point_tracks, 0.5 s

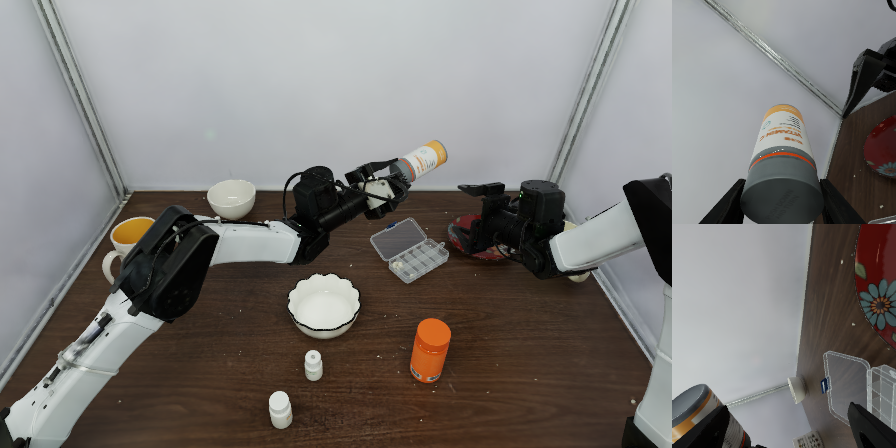R 259 -32 861, -47 -34 81, -1 93 38, 85. L 121 -95 815, 83 -49 28, 46 87 15, 50. Camera 648, 0 -78 -63
0: (508.6, 228.9, 0.764)
1: (464.8, 184.2, 0.841)
2: (458.4, 232.1, 0.881)
10: (347.7, 204.1, 0.781)
11: (406.0, 190.9, 0.820)
12: (390.2, 159.0, 0.810)

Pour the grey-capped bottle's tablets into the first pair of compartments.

0: (496.4, 231.0, 0.758)
1: (450.2, 186.5, 0.832)
2: (445.3, 235.3, 0.872)
10: (347.7, 215.2, 0.796)
11: (397.3, 203.2, 0.854)
12: (397.3, 190.6, 0.839)
